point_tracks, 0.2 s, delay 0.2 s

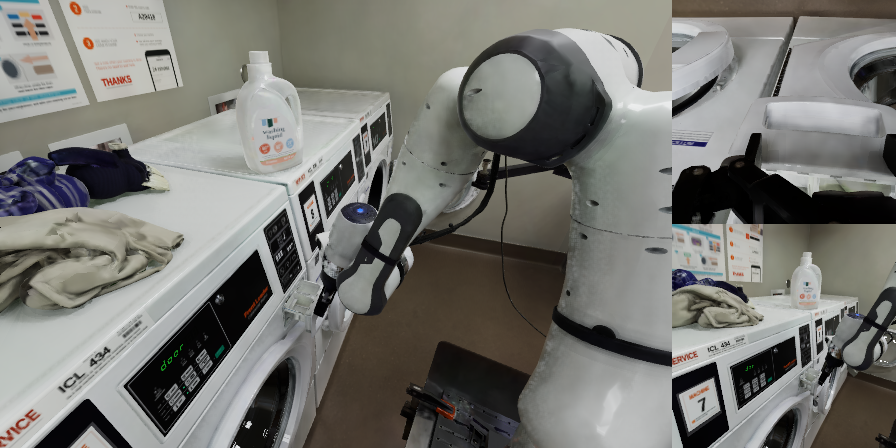R -27 209 842, -20 68 71, -36 62 -70, 84. Camera 349, 0 -85 -53
0: (335.0, 276.7, 0.757)
1: (333.2, 286.8, 0.879)
2: (318.4, 317.6, 0.806)

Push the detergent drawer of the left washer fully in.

0: (316.5, 274.2, 0.774)
1: (315.3, 282.6, 0.897)
2: (299.7, 312.9, 0.825)
